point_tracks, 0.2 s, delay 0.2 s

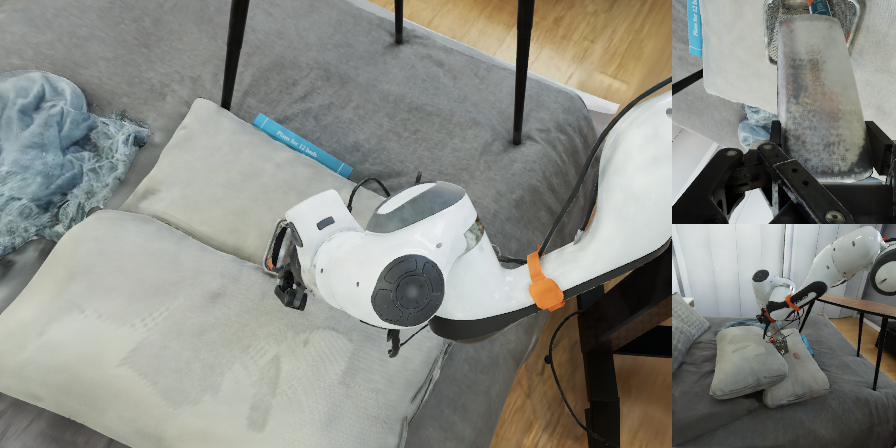R -71 36 855, -40 -8 91, -31 95 -6, 61. Camera 682, 0 -45 -89
0: (318.3, 260.0, 0.746)
1: (295.9, 222.4, 0.857)
2: (278.5, 276.0, 0.853)

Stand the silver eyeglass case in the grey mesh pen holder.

0: (325.7, 260.5, 0.798)
1: (297.8, 238.8, 0.908)
2: (289.3, 264.4, 0.905)
